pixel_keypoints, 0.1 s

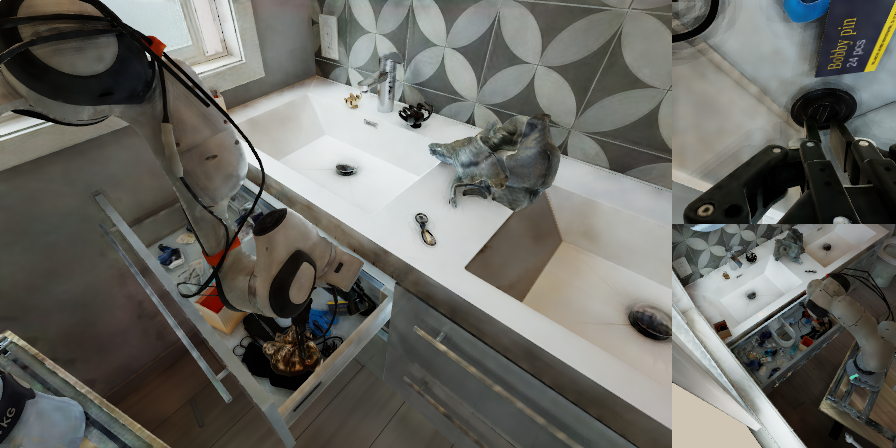R 71 182 769, 54 56 63, -15 -67 73, 12. Camera 434, -5 -73 -69

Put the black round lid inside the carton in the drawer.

R492573475523631458517591497
